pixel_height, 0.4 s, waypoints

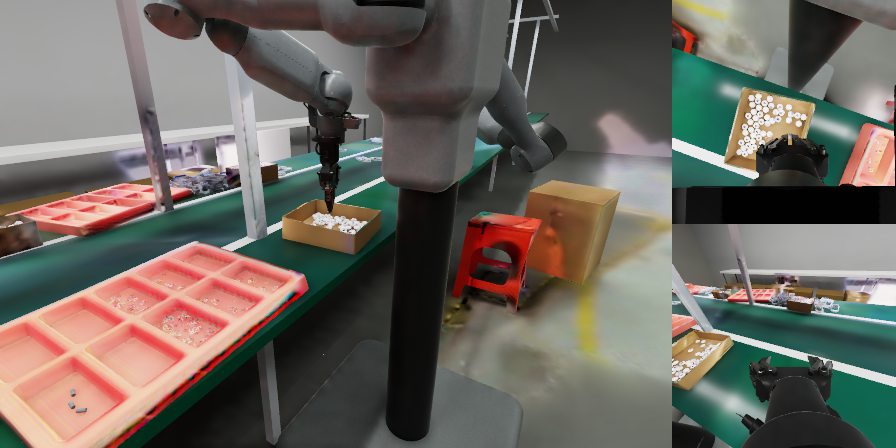R 195 220 1303, -80 58 16, 21 1 98, 89. L -17 287 870, 1 100 0, -22 0 -97, 11. Camera 379, 0 36 93, 100 1 0

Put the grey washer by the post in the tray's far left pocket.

L284225094493527506489
